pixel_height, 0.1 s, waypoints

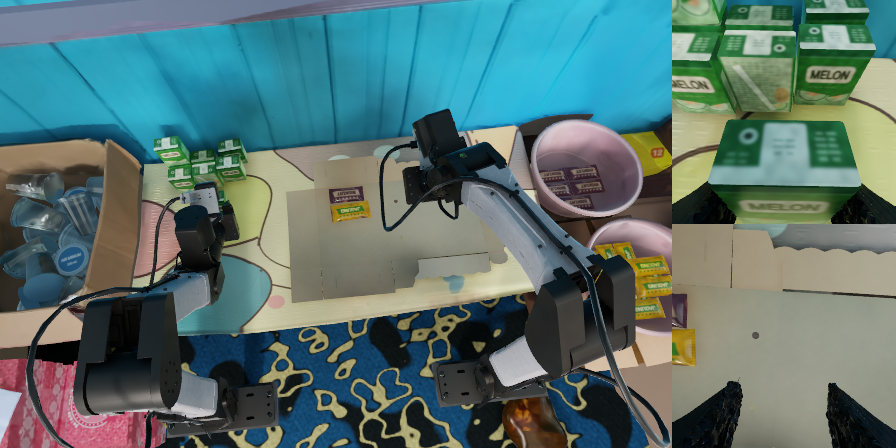R 162 758 360, -6 94 33, 99 1 14, 51. L -273 826 349, -12 55 83, 99 -1 15, 49. Camera 872, -1 94 35, 100 2 0

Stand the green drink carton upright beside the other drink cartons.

R387184094493508498520 L213191054522505504495
